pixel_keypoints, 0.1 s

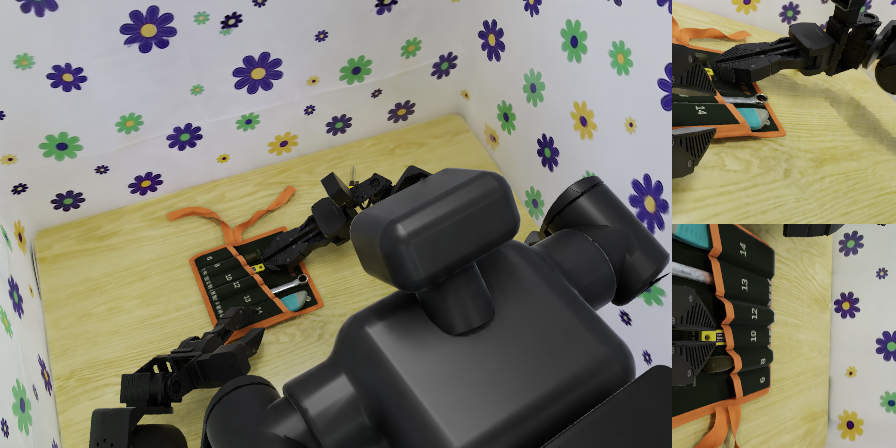R -126 72 1291, -83 54 14, -39 -75 54, 9. L -148 176 1167, 42 -30 86, 28 94 19, 28. Camera 1108, 0 -59 -81

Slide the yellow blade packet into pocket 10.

R484507499435562500431548497 L378695500421668500413627500
